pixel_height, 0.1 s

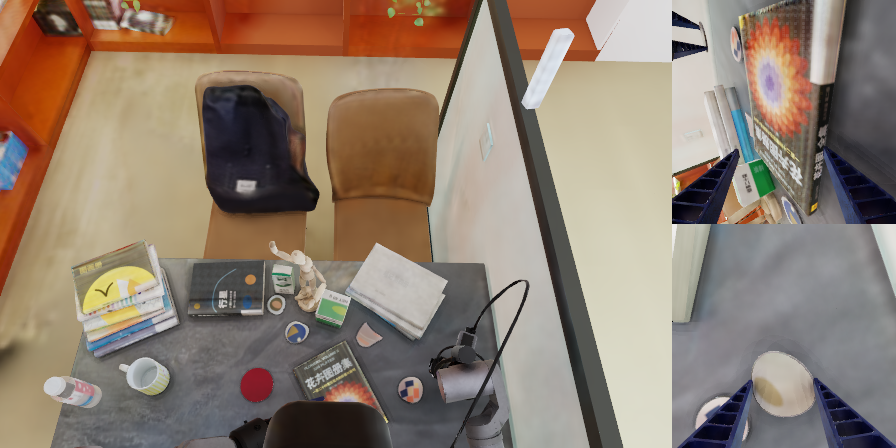R 318 1220 215, 12 95 29, 93 0 -37, 57. L -38 1228 133, 74 53 42, -46 85 -26, 81. Camera 1278, 1 88 47, 100 -1 0

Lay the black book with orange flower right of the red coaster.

R450373058500500500487 L311409050499500500499
